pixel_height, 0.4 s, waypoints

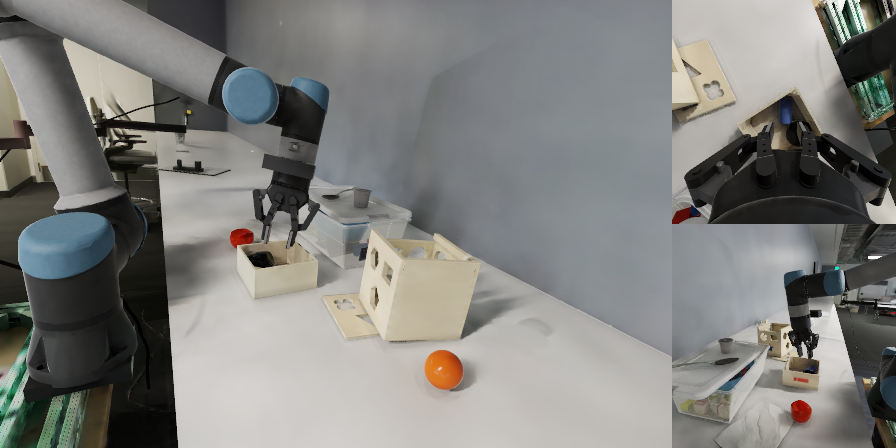R -95 253 680, -16 98 -15, -99 -15 5, 38. Camera 356, 2 30 95, 100 -8 0

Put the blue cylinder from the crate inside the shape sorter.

R271272030494499502501
